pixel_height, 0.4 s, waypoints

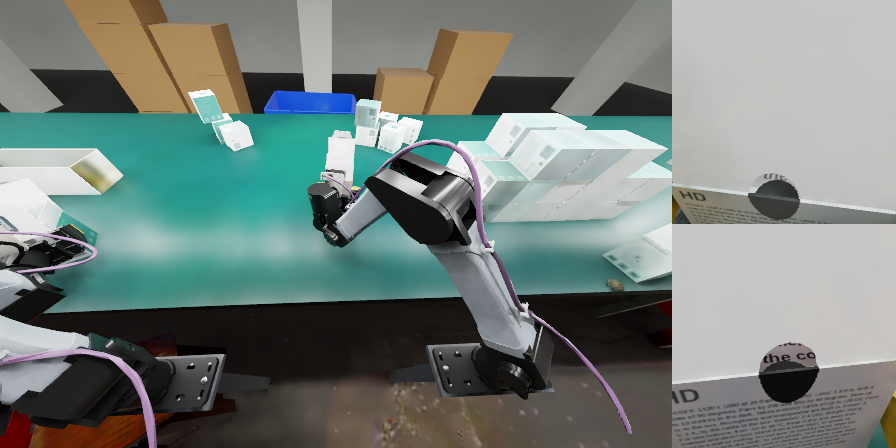R 19 403 504, 25 9 96, 97 -4 -24, 92. L -706 380 257, -67 14 73, 74 2 67, 92. Camera 466, 2 76 65, 100 -2 0

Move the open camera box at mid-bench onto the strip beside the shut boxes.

R339184063502488503501 L050241065496513492501
